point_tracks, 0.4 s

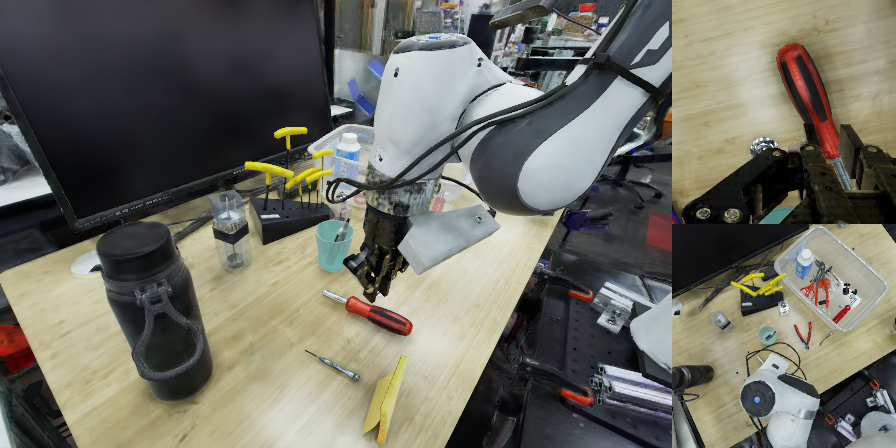R 63 103 508, -8 80 59, -82 28 -50, 22. Camera 434, 5 -83 -55
0: (389.9, 228.8, 0.437)
1: (386.3, 284.8, 0.518)
2: (366.0, 295.1, 0.497)

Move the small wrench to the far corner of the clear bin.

0: (437.1, 193.5, 0.515)
1: (431.4, 245.7, 0.597)
2: (408.7, 245.2, 0.596)
